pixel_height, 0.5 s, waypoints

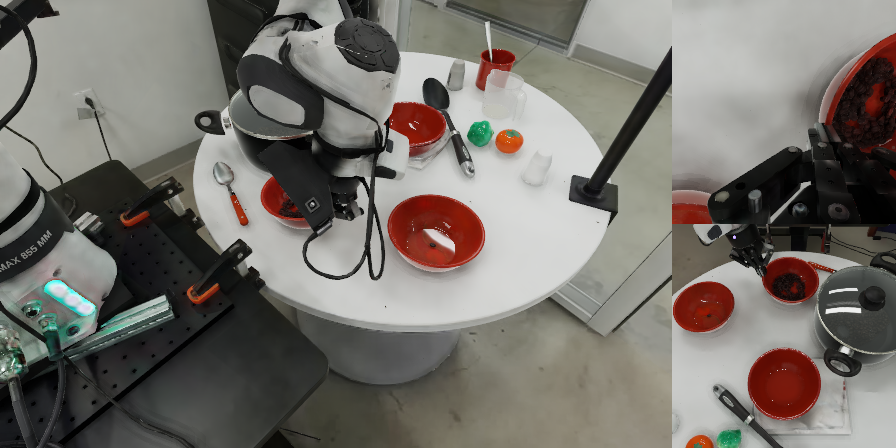R -29 507 472, -17 96 22, -57 -28 77, 3. Camera 576, -3 75 66, 100 3 0

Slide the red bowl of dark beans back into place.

R330214061500500500521
